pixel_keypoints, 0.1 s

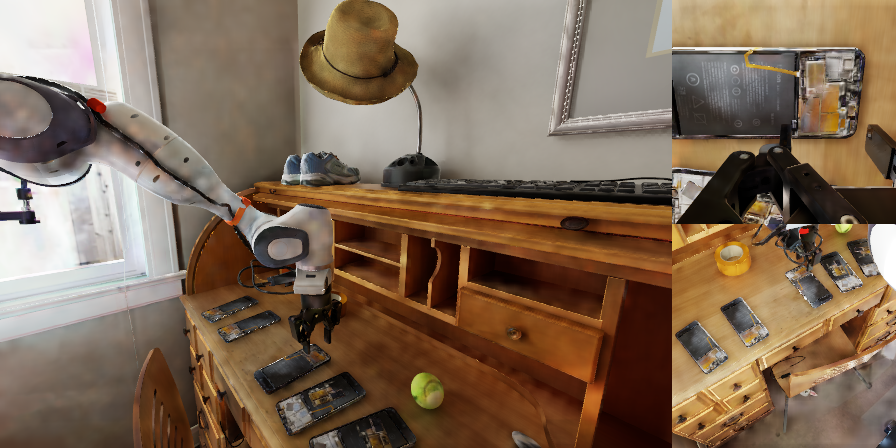R -45 296 672, 0 98 18, 77 -12 63, 55. Camera 638, 0 -98 -19

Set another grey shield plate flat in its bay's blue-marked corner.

R477617459465701448490675472
